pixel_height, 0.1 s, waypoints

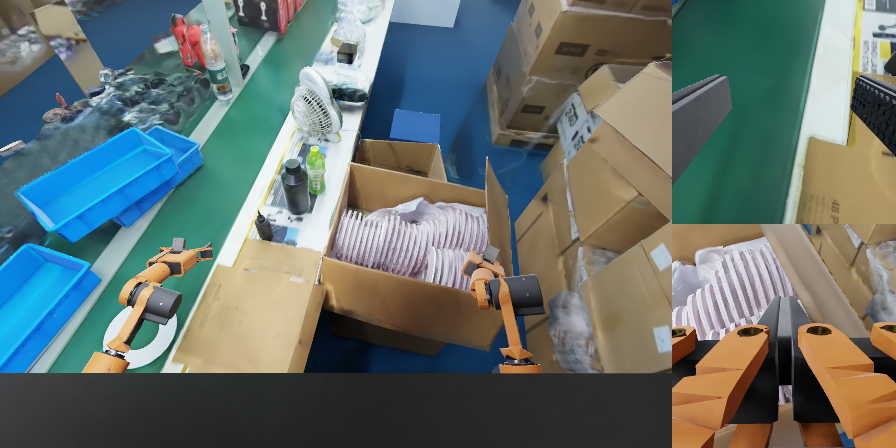R 400 749 438, 42 65 63, 83 0 -55, 0. L -407 801 503, -3 66 75, 100 3 1, 73. Base. Camera 924, 0 81 59, 100 0 0

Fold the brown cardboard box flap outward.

R506255205490482506500 L197246123500500500500 B499500500
